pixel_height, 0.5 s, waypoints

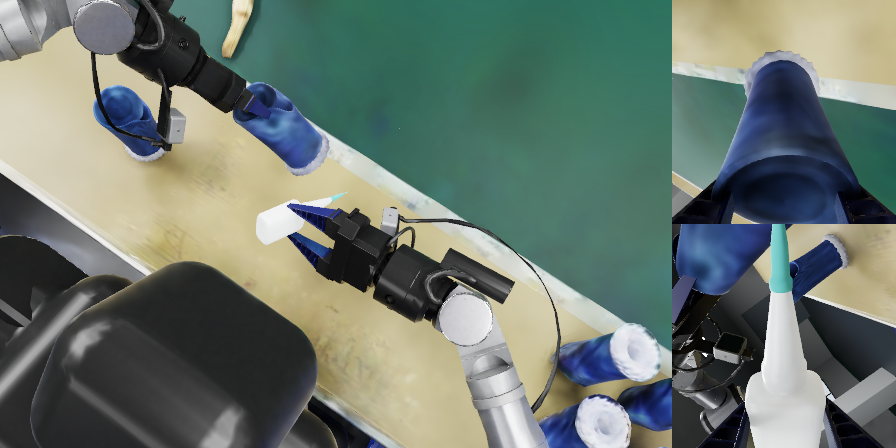R -69 794 201, -81 18 56, -18 83 -53, 48. L -122 803 379, 57 81 -15, -58 52 62, 58. Camera 1029, -1 97 24, 100 1 0

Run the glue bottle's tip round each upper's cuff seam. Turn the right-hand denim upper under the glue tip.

R386246265500500499456 L308151156561589476459
